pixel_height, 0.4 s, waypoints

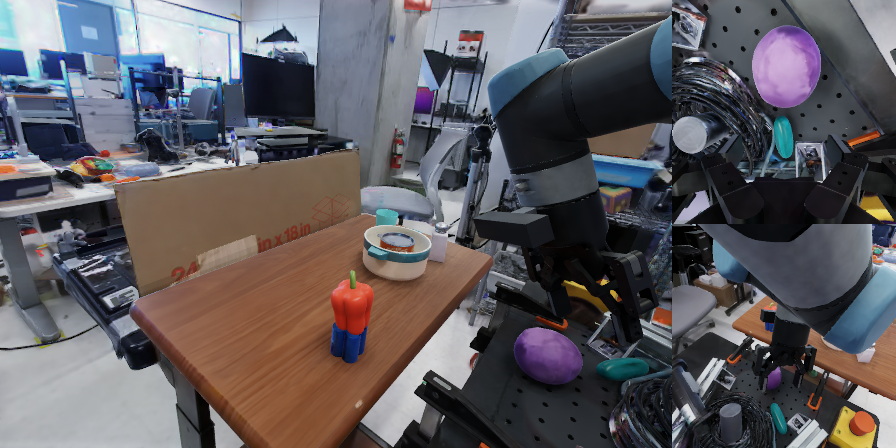R 319 223 315, 42 88 -23, -12 30 95, 76. Camera 300, 3 37 93, 100 -8 0

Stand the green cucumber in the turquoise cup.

R595319078496496495501
